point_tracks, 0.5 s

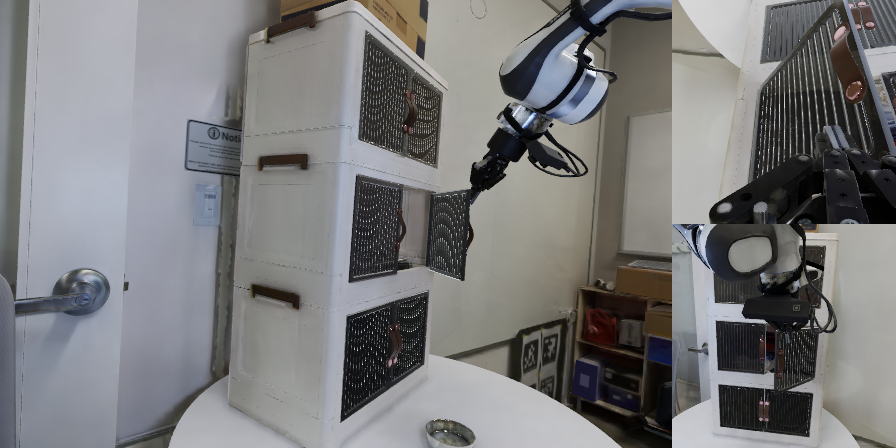R 307 -59 850, -43 80 43, -73 -2 -68, 0. Camera 440, 6 -100 -2
0: (502.1, 152.0, 0.799)
1: (471.9, 198.4, 0.857)
2: (467.7, 197.8, 0.844)

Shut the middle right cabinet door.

0: (467.5, 150.3, 0.793)
1: (436.2, 195.6, 0.851)
2: (431.8, 194.8, 0.837)
